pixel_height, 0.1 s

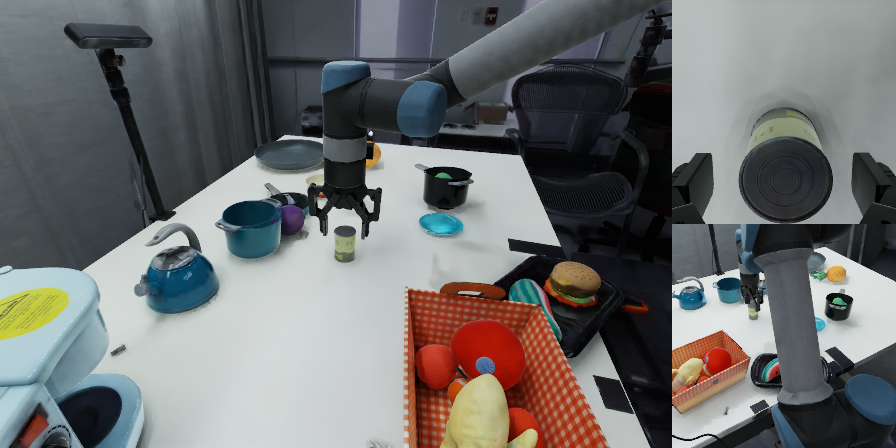R 16 363 598, 1 100 0, 98 -1 -18, 67. Camera 425, 0 50 86, 100 0 0

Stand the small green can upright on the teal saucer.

R345237048500500500485
